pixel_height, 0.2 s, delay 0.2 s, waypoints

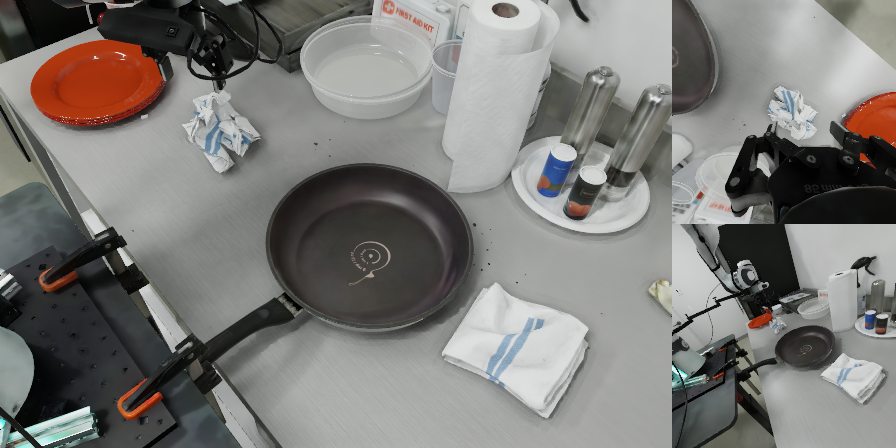R -230 593 777, 1 100 5, -95 0 33, 88. Camera 750, 0 78 63, 100 0 0

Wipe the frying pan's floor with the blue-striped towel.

R196085155501500499499
